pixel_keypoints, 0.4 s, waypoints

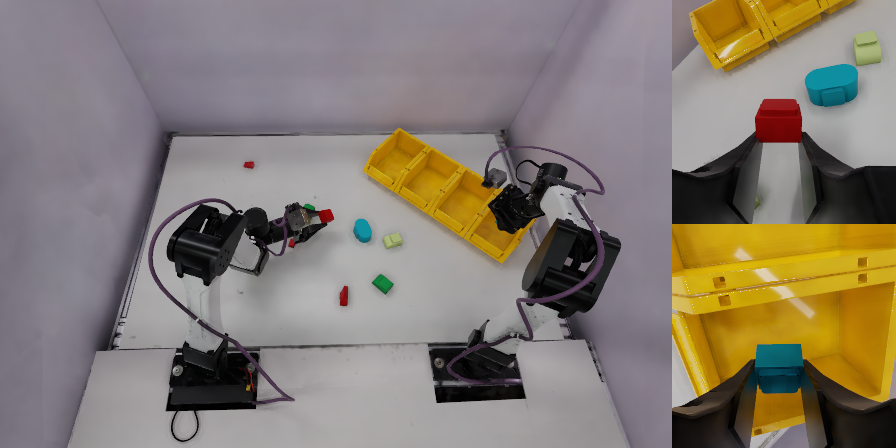R 456 -8 1001, -19 8 98, 73 -66 19, 31. L -41 -14 1005, 92 -33 24, 37 90 -20, 31. Camera 931, 1 -51 -86

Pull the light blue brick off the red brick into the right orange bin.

R691498534659511533664504527 L443514500486497504484487497
